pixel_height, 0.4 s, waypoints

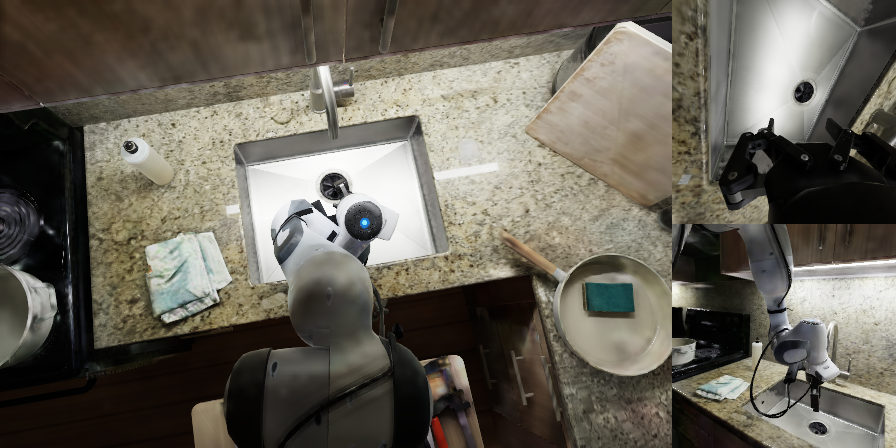R 38 1063 273, -4 95 31, -44 -29 85, 88. Camera 1115, 0 98 21, 100 0 0

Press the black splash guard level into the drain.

done
